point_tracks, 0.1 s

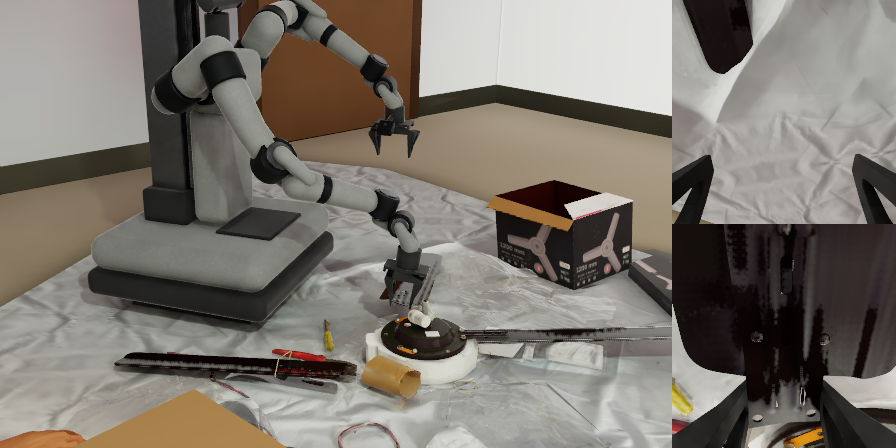R 154 185 1871, -13 96 26, 97 18 -18, 42. L 167 -207 2279, 0 94 34, -94 -11 33, 89. Camera 896, 0 -94 -34
0: (409.1, 254.2, 1.841)
1: (388.3, 299.5, 1.877)
2: (414.0, 304.9, 1.866)
10: (394.8, 111.1, 2.238)
11: (375.8, 150.6, 2.297)
12: (412.2, 153.8, 2.261)

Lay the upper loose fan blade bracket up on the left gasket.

0: (410.8, 252.6, 1.834)
1: (399.3, 300.2, 1.866)
2: (407.6, 301.8, 1.862)
10: (394.8, 111.0, 2.238)
11: (375.9, 150.6, 2.297)
12: (412.3, 153.8, 2.261)
